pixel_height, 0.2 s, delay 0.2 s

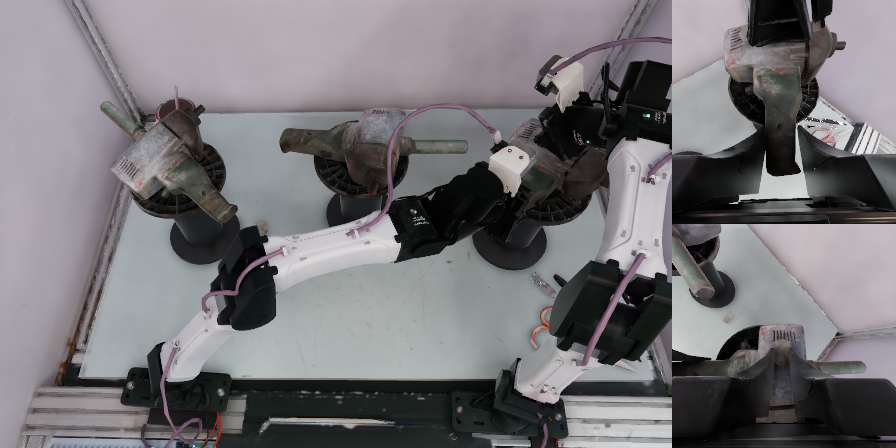R 336 662 583, -45 55 71, 70 -27 66, 24. L 271 720 473, 76 31 57, 63 -13 -76, 47. Camera 967, -3 85 52, 100 4 0

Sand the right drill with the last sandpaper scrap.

R541132293496500495476 L508204247500500501454
